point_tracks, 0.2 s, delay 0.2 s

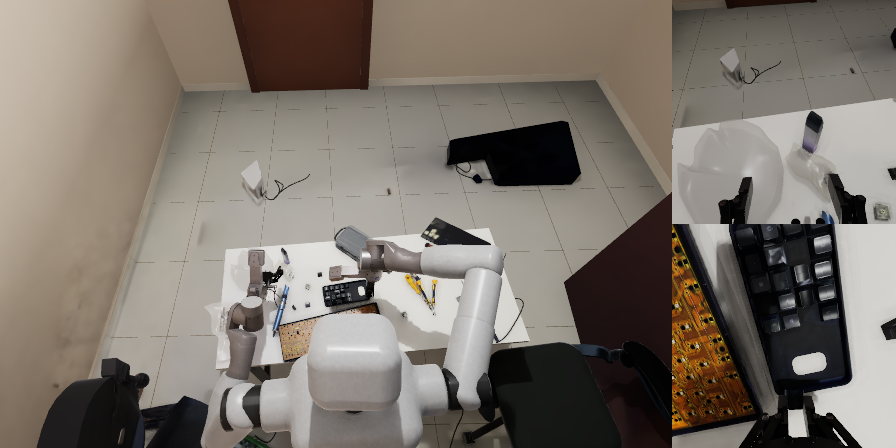R 119 243 1337, 2 54 84, 7 -84 54, 14. L -235 156 1293, 4 -38 92, 100 3 -3, 70. Camera 1296, -2 -54 -84
0: (371.0, 277.3, 1.236)
1: (368.8, 295.9, 1.328)
2: (369.1, 287.0, 1.346)
10: (260.3, 287.6, 1.182)
11: (281.2, 269.4, 1.291)
12: (255.5, 268.5, 1.294)

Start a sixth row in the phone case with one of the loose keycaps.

0: (361.5, 279.9, 1.232)
1: (360.6, 297.5, 1.326)
2: (359.9, 290.2, 1.341)
